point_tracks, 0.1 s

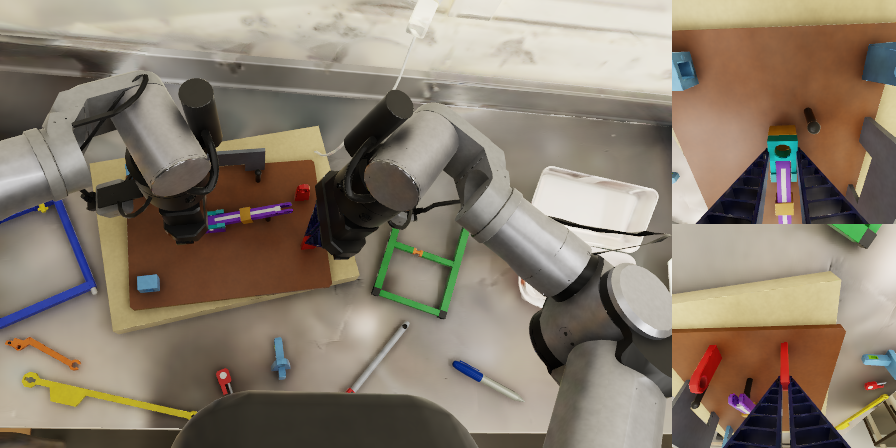R -38 21 828, -39 34 86, 14 94 -30, 8. L -212 -8 828, -13 32 94, -14 -94 30, 28. Camera 878, 14 -32 -94
0: (342.7, 209.6, 0.725)
1: (309.7, 229.3, 0.832)
2: (312.1, 246.8, 0.823)
10: (186.6, 188.9, 0.716)
11: (195.4, 204.3, 0.836)
12: (197.2, 233.9, 0.821)

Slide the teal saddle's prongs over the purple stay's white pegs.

0: (342.8, 209.6, 0.725)
1: (310.1, 231.7, 0.831)
2: (311.8, 244.2, 0.825)
10: (186.8, 188.9, 0.716)
11: (195.1, 200.1, 0.838)
12: (197.5, 238.3, 0.819)
